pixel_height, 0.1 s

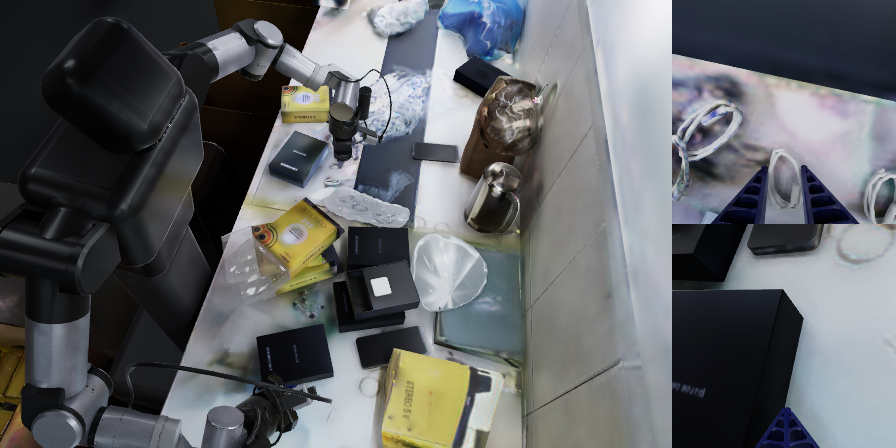R -83 1117 274, 49 67 56, 42 37 -83, 0. L 14 1146 987, 0 100 0, 4 0 -100, 24. Camera 1159, 0 84 55, 100 0 0

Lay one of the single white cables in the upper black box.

R300388042500500500500 L340159035500500500495
